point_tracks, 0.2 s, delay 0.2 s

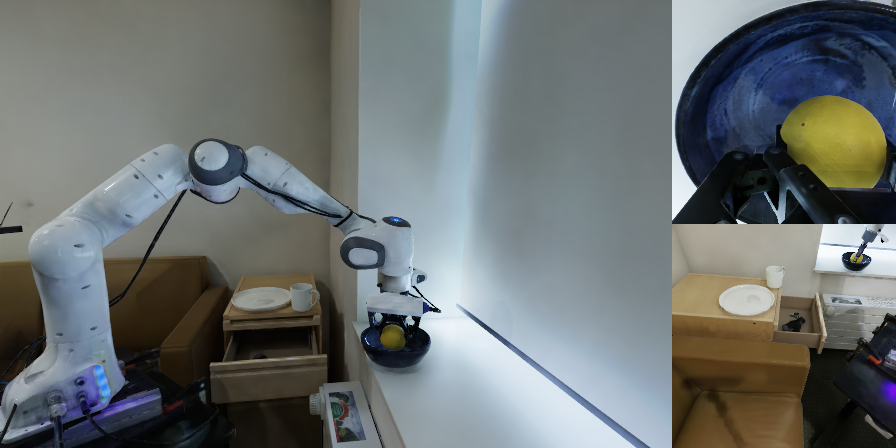R 157 318 914, 3 95 32, -96 -7 29, 62. Camera 737, 0 -99 -14
0: (394.4, 301.9, 0.875)
1: (408.6, 342.6, 0.902)
2: (378.5, 337.6, 0.926)

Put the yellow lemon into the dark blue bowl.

0: (397.6, 308.6, 0.877)
1: (405.2, 347.3, 0.910)
2: (389.6, 345.0, 0.923)
